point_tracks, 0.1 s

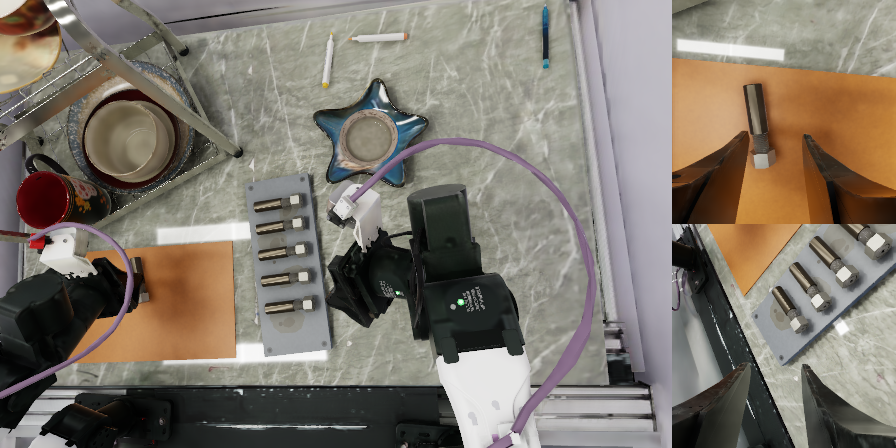R 4 82 525, -76 -1 65, 51 -63 58, 43. L -375 94 676, 1 -55 84, 98 -15 -11, 45. Camera 707, -14 -10 -98
0: (417.4, 295.3, 0.447)
1: (326.9, 301.2, 0.507)
2: (350.2, 267.8, 0.544)
10: (86.1, 330.0, 0.575)
11: (140.7, 274.7, 0.672)
12: (107.0, 279.6, 0.679)

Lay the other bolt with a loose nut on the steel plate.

0: (417.4, 295.5, 0.447)
1: (326.8, 301.4, 0.507)
2: (350.2, 267.7, 0.544)
10: (85.9, 323.6, 0.588)
11: (134.6, 267.2, 0.683)
12: (102.2, 275.9, 0.690)
